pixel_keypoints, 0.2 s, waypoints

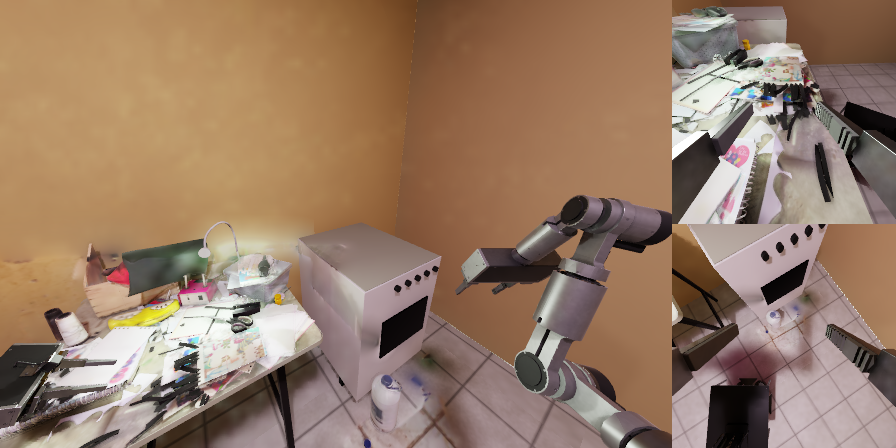R 376 177 568, 0 64 77, 100 0 1, 92. L -558 362 516, 75 31 59, 52 29 -80, 64. Base. Head 0 21. Camera 640, -1 -94 -35

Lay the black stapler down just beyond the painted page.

R668567500620599500661599500 L191733500265745506276705495 B509503489
